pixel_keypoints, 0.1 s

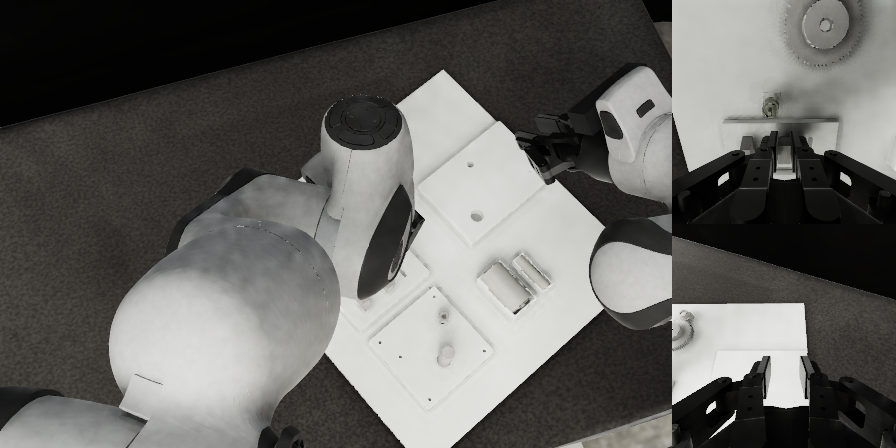R 241 -108 1003, -46 -22 86, 76 -60 25, 27. L 54 57 1040, 9 46 89, 77 -60 23, 12. Camera 1033, 0 -36 -93

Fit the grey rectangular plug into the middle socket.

R776386500686383499716345500 L542508508550566506538581508
